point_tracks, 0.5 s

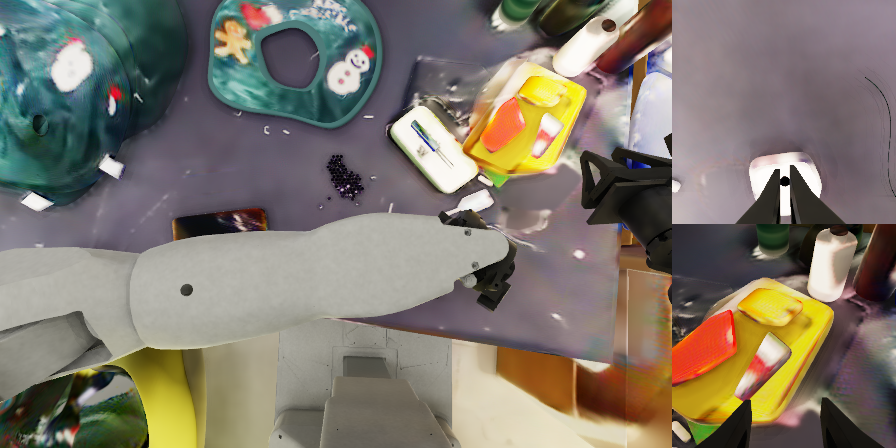R 364 -90 464, -4 -75 67, 100 -6 -1, 39. L 145 52 556, 3 12 99, -60 79 -8, 6. Camera 583, -3 -12 -99
0: (663.0, 223.5, 0.384)
1: (581.6, 159.4, 0.464)
2: (625.2, 156.6, 0.463)
10: (446.6, 253.2, 0.437)
11: (420.5, 262.1, 0.555)
12: (429.6, 249.6, 0.557)

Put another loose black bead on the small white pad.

0: (662.9, 223.5, 0.384)
1: (581.0, 159.4, 0.464)
2: (625.7, 156.5, 0.463)
10: (448.8, 250.2, 0.416)
11: (418.9, 263.1, 0.533)
12: (432.4, 244.6, 0.536)
